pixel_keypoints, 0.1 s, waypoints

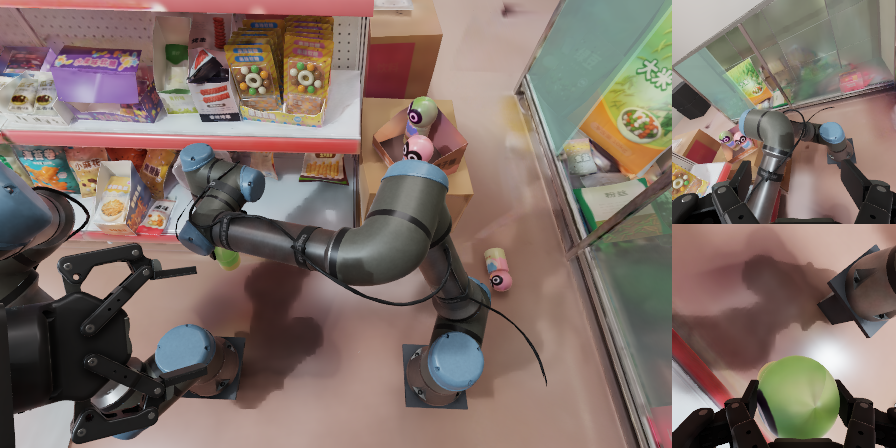R -313 72 1034, 0 74 67, -64 52 -57, 74. L -130 90 351, 78 -6 63, 14 99 -8, 88. Camera 1239, 1 -51 -86

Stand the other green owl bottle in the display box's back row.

R405468446422506447410527466 L207693503372726501359557500
